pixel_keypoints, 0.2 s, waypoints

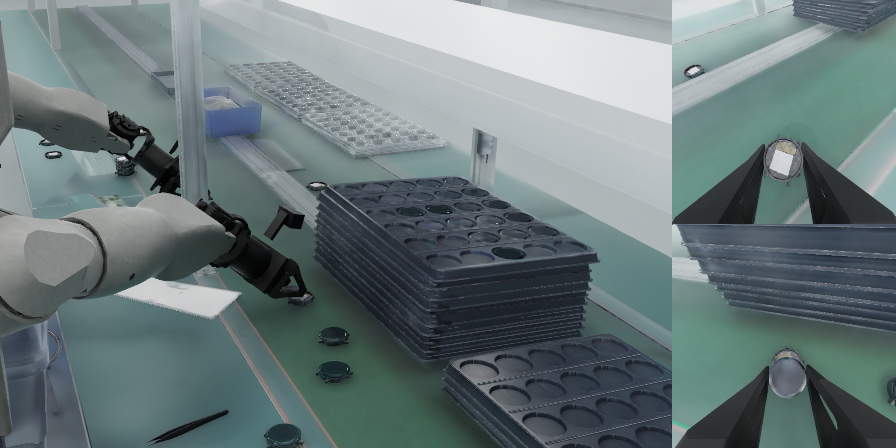R -73 102 1407, 57 45 68, 60 34 -73, 43. L -286 -60 1802, 79 60 7, -23 40 -89, 43. Camera 635, 0 -93 -36

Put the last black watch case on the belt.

R417545506453581504473601508 L301411461343473462353458460
